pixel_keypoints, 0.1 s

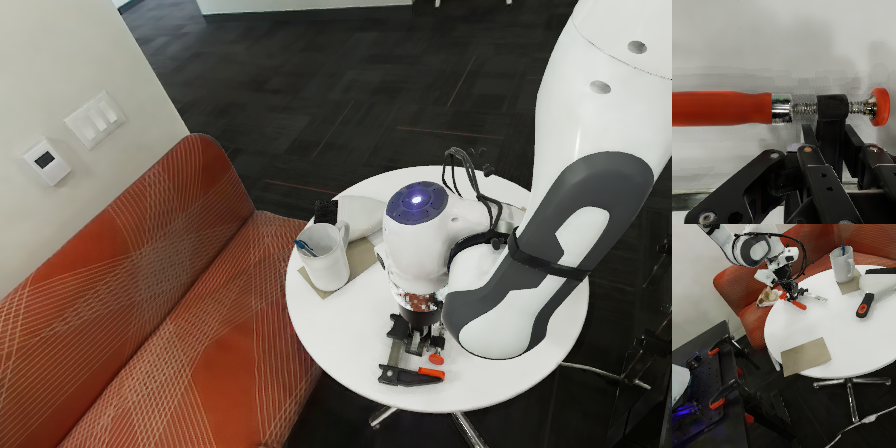R 156 201 703, 19 66 73, -36 74 -57, 24. Camera 699, -20 -66 -72

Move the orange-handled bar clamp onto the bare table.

R585628510589672497586688517
